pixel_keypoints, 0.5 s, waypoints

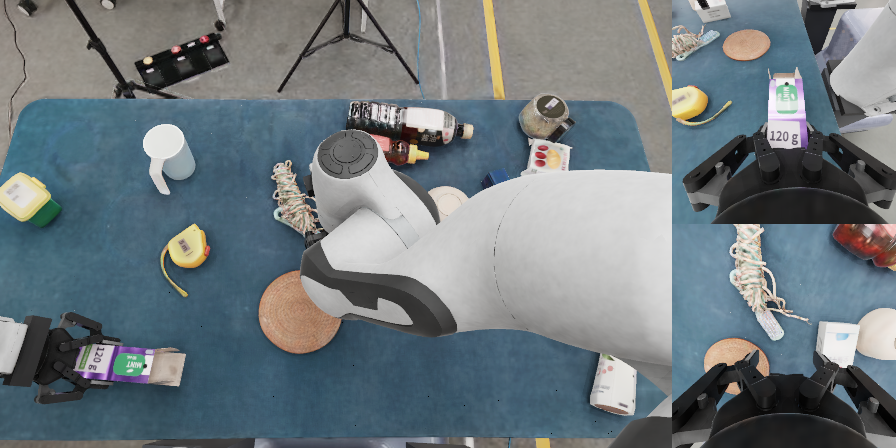R 21 37 803, 3 36 93, 94 -32 10, 85. L -382 232 742, 60 35 72, -8 92 -38, 52. Camera 844, 1 -36 -93

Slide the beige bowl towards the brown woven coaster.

R547454512516508510567484510 L233688544299716556303687535
